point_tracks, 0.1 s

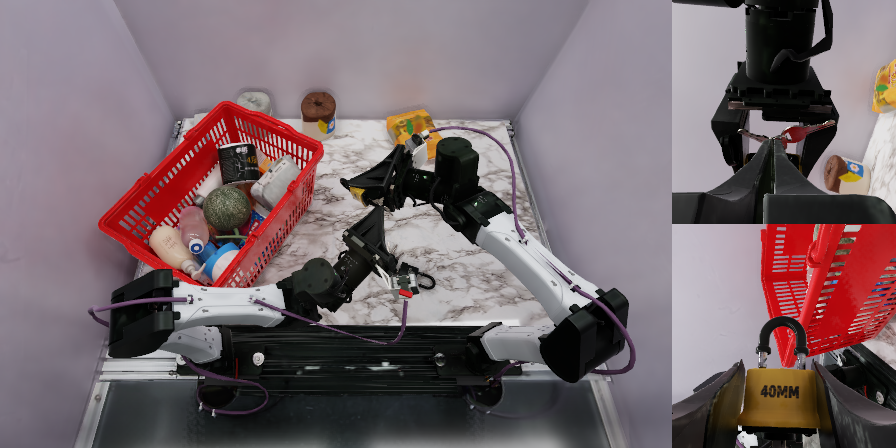R 47 -76 744, -88 -25 40, 26 46 85, 47. L 86 -17 700, 69 -71 15, 31 48 82, 0. Camera 932, 1 -49 -87
0: (416.9, 199.8, 0.696)
1: (355.9, 177.3, 0.716)
2: (362.7, 195.2, 0.773)
10: (337.8, 260.5, 0.682)
11: (382.5, 217.6, 0.708)
12: (380.3, 212.4, 0.692)

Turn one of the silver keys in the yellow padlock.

0: (416.9, 200.1, 0.695)
1: (358.0, 184.8, 0.734)
2: (360.1, 190.2, 0.751)
10: (341.1, 260.9, 0.679)
11: (389.4, 220.9, 0.702)
12: (387.4, 215.6, 0.685)
